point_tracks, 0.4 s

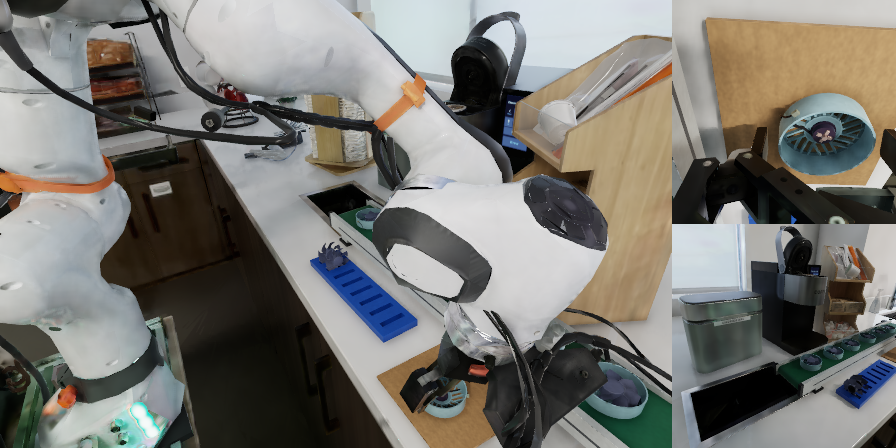R 143 225 538, -8 69 72, -87 31 -39, 80. Camera 488, -10 -87 -48
0: (469.6, 349.3, 0.452)
1: (468.7, 373.6, 0.558)
2: (412.2, 408.3, 0.519)

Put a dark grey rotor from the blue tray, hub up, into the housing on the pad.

0: (462.0, 305.6, 0.443)
1: (462.3, 339.1, 0.548)
2: (403.8, 370.8, 0.510)
